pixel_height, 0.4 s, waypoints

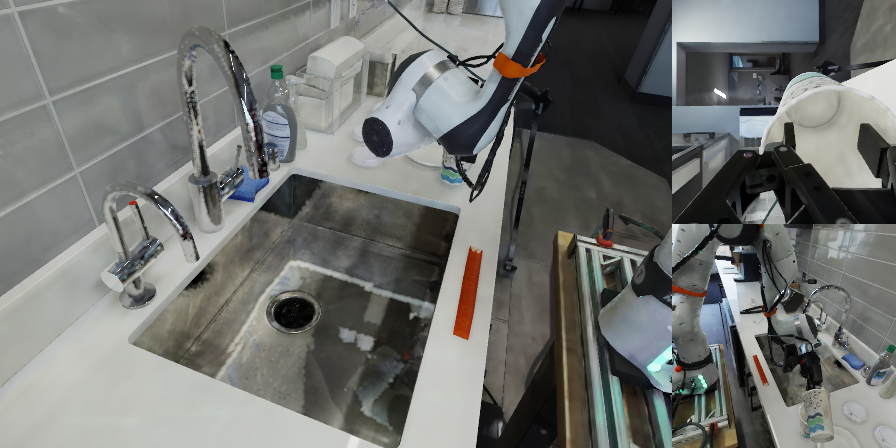R 312 330 868, 68 8 73, -5 100 -7, 51. Camera 693, 3 61 79, 100 -4 0

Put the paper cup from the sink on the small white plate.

R472091382469500530499
